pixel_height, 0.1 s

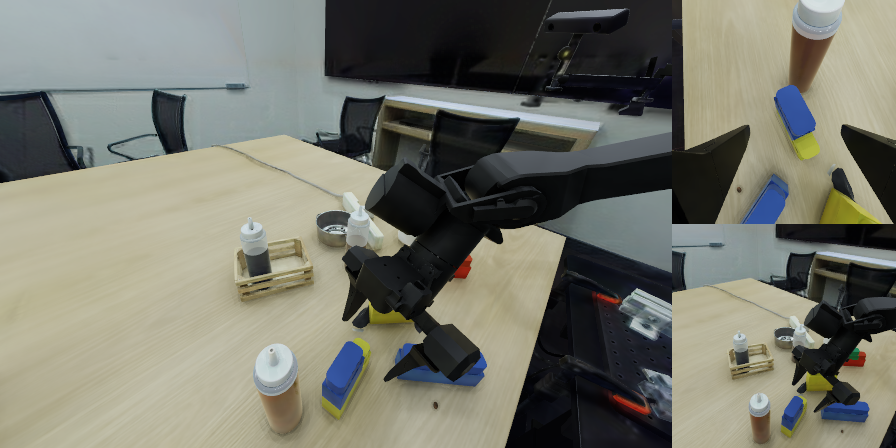R 56 299 165, -49 82 -30, -53 -1 85, 86. Camera 421, 2 57 82, 100 -4 0

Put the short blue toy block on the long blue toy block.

R350361092500500500501
